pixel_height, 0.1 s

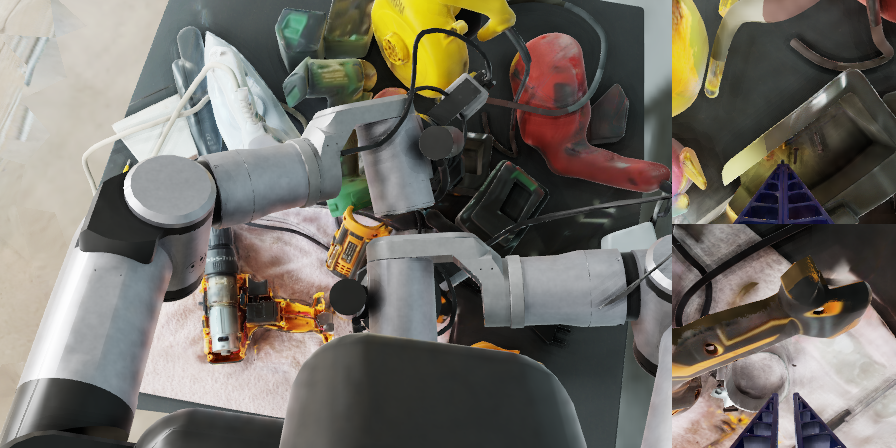R 73 1096 83, 8 99 6, 57 1 -82, 12. L 135 1112 311, 30 90 30, 70 0 -71, 2. Camera 1145, 0 98 18, 100 0 0

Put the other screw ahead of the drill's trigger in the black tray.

R393315048500501500501 L435150033500500500498
